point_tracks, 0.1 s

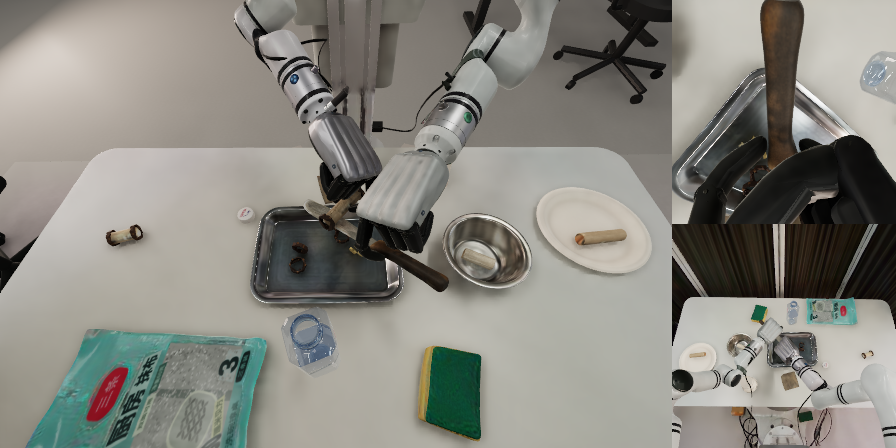R 14 -32 466, 16 54 83, 73 50 -46, 20, tips -32 95 116, -51 112 136, -39 71 78, -49 76 61, -64 78 50. L 73 39 403, -18 64 75, -73 42 -54, 23, tips 20 95 120, 42 117 141, 33 73 79, 47 77 69, 61 81 58. Camera 469, -4 -54 -84
0: (332.4, 148.7, 0.367)
1: (335.7, 198.8, 0.476)
2: (354.1, 210.5, 0.457)
3: (-0.032, 0.095, 0.116)
4: (-0.051, 0.112, 0.136)
5: (-0.039, 0.071, 0.078)
6: (-0.049, 0.076, 0.061)
7: (-0.064, 0.078, 0.050)
10: (422.6, 189.4, 0.313)
11: (378.0, 259.4, 0.391)
12: (397.4, 245.0, 0.414)
13: (0.020, 0.095, 0.120)
14: (0.042, 0.117, 0.141)
15: (0.033, 0.073, 0.079)
16: (0.047, 0.077, 0.069)
17: (0.061, 0.081, 0.058)

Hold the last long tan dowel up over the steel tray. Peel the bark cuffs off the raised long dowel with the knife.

0: (332.9, 148.5, 0.370)
1: (338.6, 202.9, 0.472)
2: (347.7, 208.8, 0.463)
10: (412.1, 197.9, 0.309)
11: (376.0, 261.6, 0.395)
12: (385.3, 254.4, 0.405)
